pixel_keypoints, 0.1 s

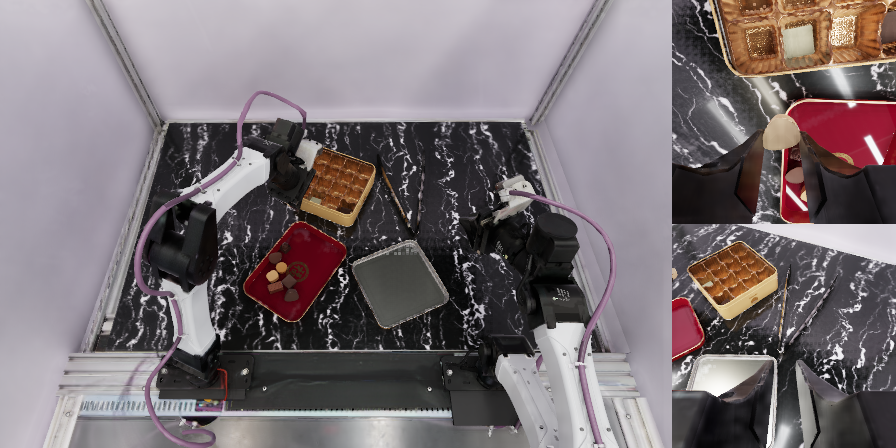R 264 -12 815, -41 -62 67, 91 -36 22, 22. L -107 -55 1014, 21 19 96, 87 42 -27, 30. Camera 938, 0 -52 -86

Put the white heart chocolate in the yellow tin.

R674552500624496501640486499 L443431510466453512451444509
